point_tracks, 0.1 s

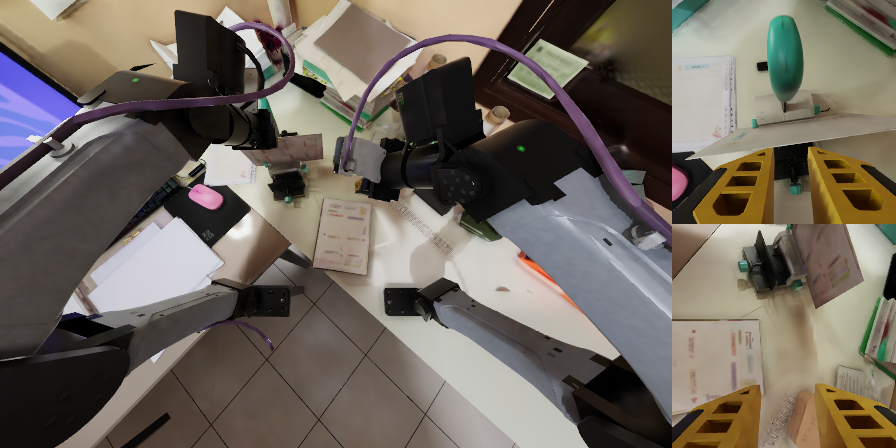R 53 -102 385, -46 -17 87, 19 -98 -9, 31. L -162 -202 418, -1 -37 93, 100 -1 0, 19. Camera 561, 0 -29 -96
0: (408.7, 169.5, 0.281)
1: (359.3, 186.7, 0.388)
2: (364.3, 161.9, 0.383)
10: (237.2, 127.2, 0.307)
11: (271.9, 133.2, 0.418)
12: (254.5, 133.3, 0.418)

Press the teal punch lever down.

0: (411.4, 168.4, 0.273)
1: (359.7, 183.4, 0.379)
2: (365.4, 158.3, 0.373)
10: (240.4, 116.7, 0.306)
11: (273.0, 121.7, 0.415)
12: (255.9, 122.1, 0.415)
